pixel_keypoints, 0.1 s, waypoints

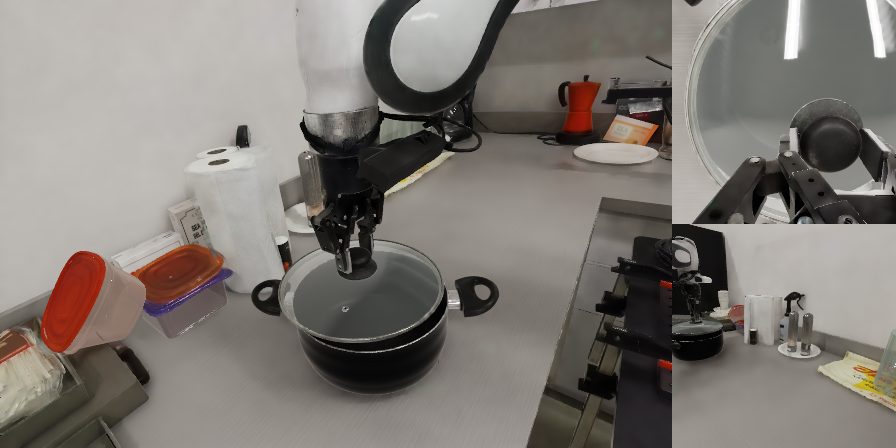R 29 49 501, 12 89 45, -64 41 -65, 45. Camera 445, -12 -89 -45

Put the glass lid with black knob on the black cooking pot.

R513432499527542475516554528
